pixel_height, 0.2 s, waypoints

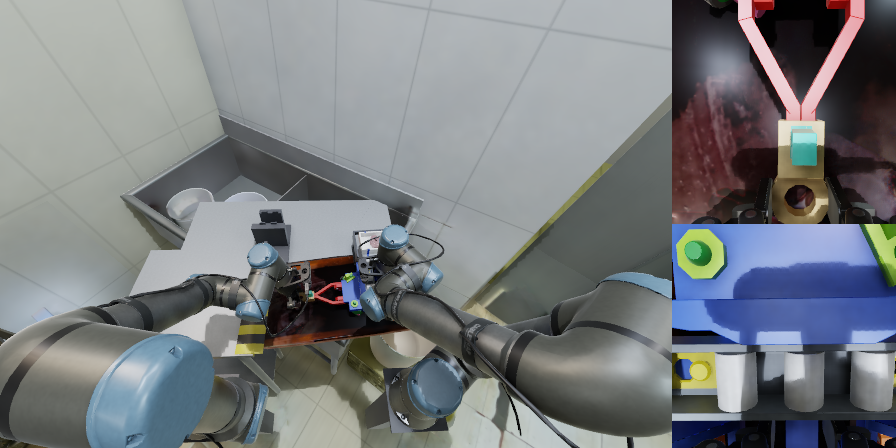R 177 883 424, 0 100 -1, -9 1 100, 35. L -110 904 400, 27 96 4, 11 1 -99, 38. Camera 951, 2 77 63, 100 -2 0

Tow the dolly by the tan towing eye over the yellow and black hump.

R381286092500500500499 L300297048500500500462
